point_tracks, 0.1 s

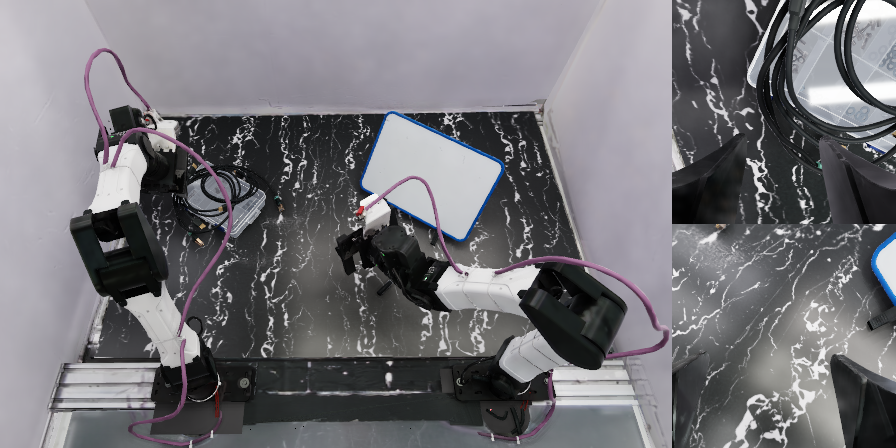R 47 29 977, -51 -49 71, 83 -49 26, 88. L -379 -79 1033, 5 7 100, 100 5 -5, 54. Camera 957, -1 -51 -86
0: (389.7, 267.9, 0.891)
1: (336.7, 249.8, 0.962)
2: (377.2, 225.3, 0.991)
10: (148.2, 181.2, 0.913)
11: (188.2, 190.4, 1.031)
12: (156.9, 189.1, 1.035)

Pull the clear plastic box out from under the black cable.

0: (372.0, 259.7, 0.891)
1: (317.0, 241.5, 0.951)
2: (356.7, 215.5, 0.984)
10: (146.1, 176.7, 0.910)
11: (186.1, 184.8, 1.028)
12: (154.7, 183.3, 1.031)
